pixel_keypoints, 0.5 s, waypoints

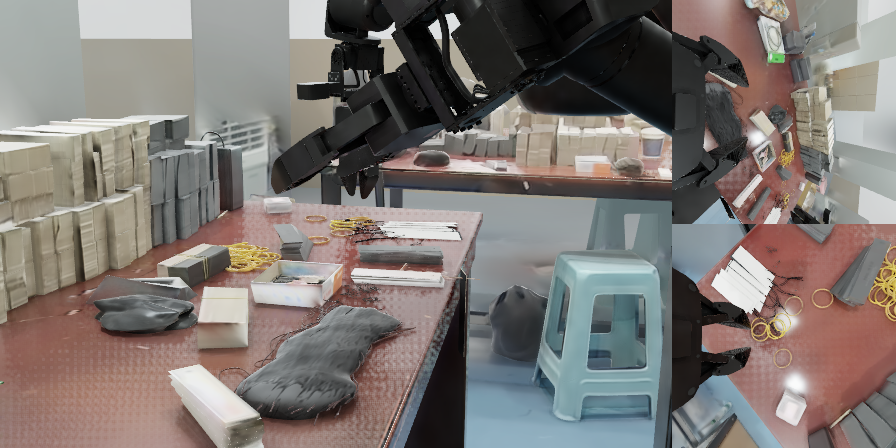R 42 -62 1592, -1 98 22, -58 -18 79, 34. L -32 -39 815, -64 43 64, 62 -20 76, 92. Camera 354, 0 -97 -23

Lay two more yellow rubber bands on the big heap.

R521376501529472500510465502
